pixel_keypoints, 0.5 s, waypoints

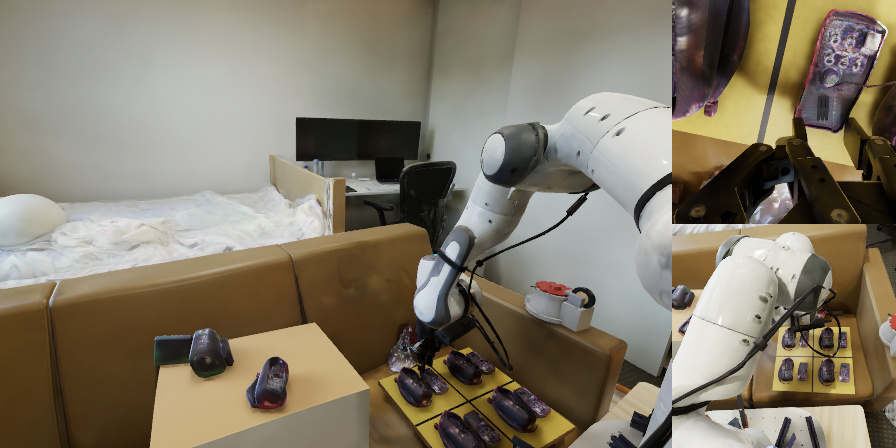R 265 418 968, -1 96 28, -78 17 -60, 31. Camera 776, 0 -96 -28

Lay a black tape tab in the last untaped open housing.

R636572464633625465629633462
